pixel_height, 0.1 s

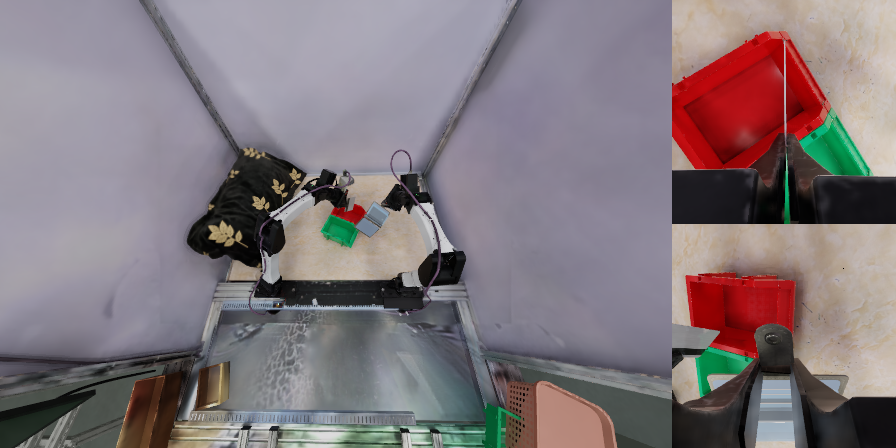R 210 742 524, -16 75 64, 80 48 -36, 20. L 22 790 555, 71 65 28, 52 -22 -83, 0. Camera 972, -3 87 49, 100 4 0

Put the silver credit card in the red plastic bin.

R386203230500500500496 L344205171499508510499
